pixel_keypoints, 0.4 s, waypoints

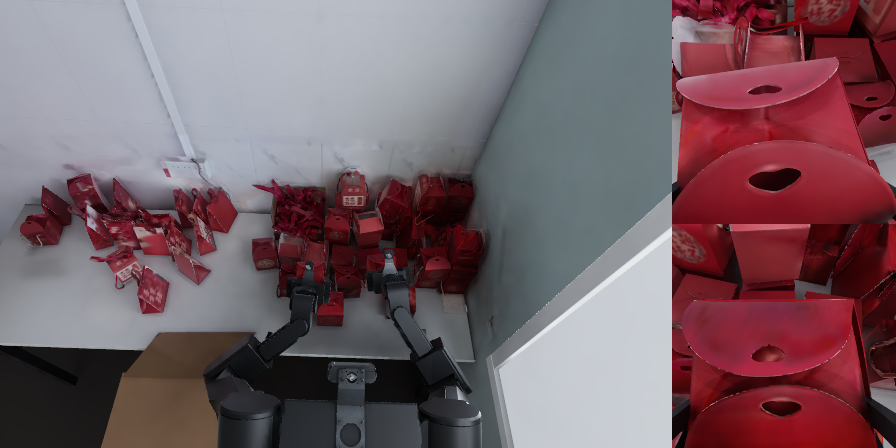R 160 161 1317, -8 -20 98, 99 -10 6, 87. L -82 192 1310, 7 -23 97, 99 11 -4, 89. Camera 1385, 2 -57 -82

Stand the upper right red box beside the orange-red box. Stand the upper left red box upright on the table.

R541627508520609509549608509 L451641507472617506443612506
